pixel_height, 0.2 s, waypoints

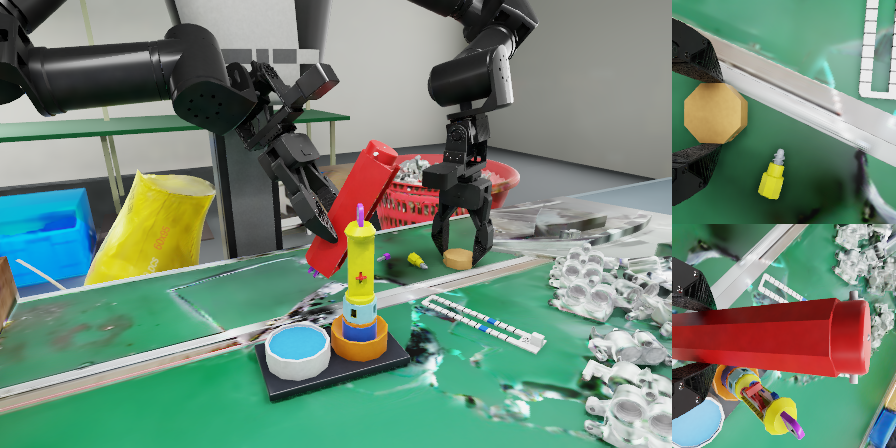R 2 227 579, 54 78 -31, -40 -8 -91, 47. L 243 351 749, 1 100 1, -75 0 66, 58. Camera 366, -1 34 94, 100 2 0

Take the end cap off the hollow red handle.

R340233139500500500484 L459258013500500500487
